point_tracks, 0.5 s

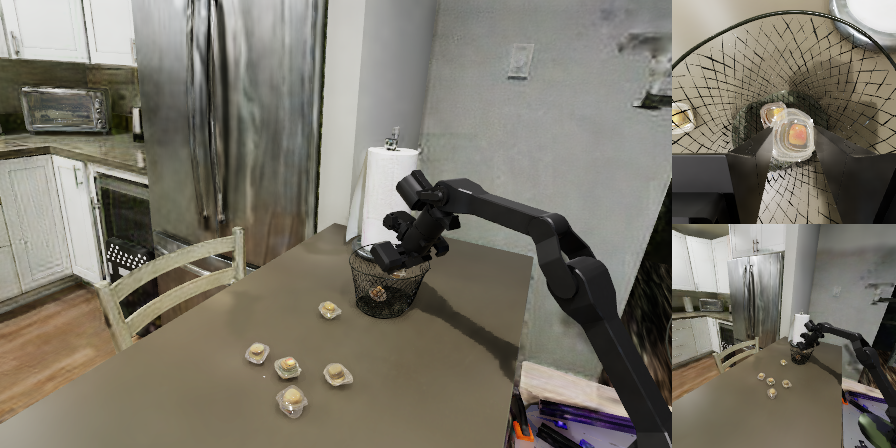R 137 101 919, -34 65 68, 82 -16 55, 34. Camera 496, 6 -94 -35
0: (422.3, 235.5, 0.837)
1: (387.9, 271.4, 0.905)
2: (405.4, 266.3, 0.934)

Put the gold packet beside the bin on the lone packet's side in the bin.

0: (418.9, 239.9, 0.841)
1: (382.8, 276.8, 0.904)
2: (404.9, 270.1, 0.941)
